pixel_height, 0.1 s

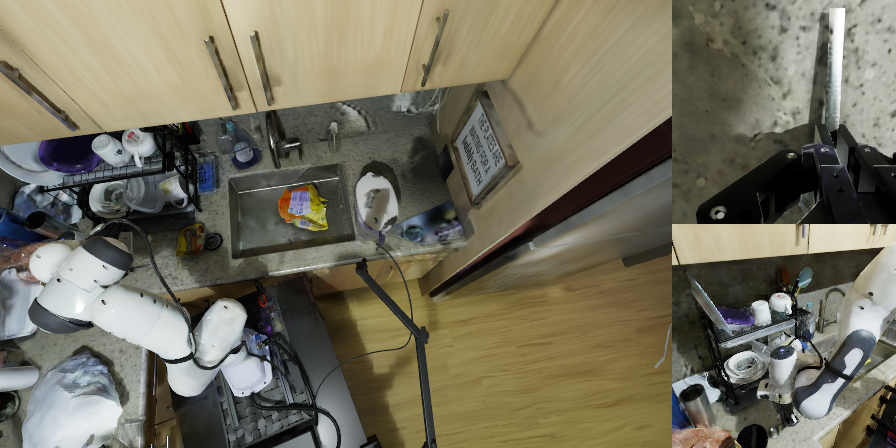R -824 1294 320, 1 100 -1, 24 -1 -97, 10. Camera 1464, 0 93 37, 100 0 0

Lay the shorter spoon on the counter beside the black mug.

R130268167500501501490
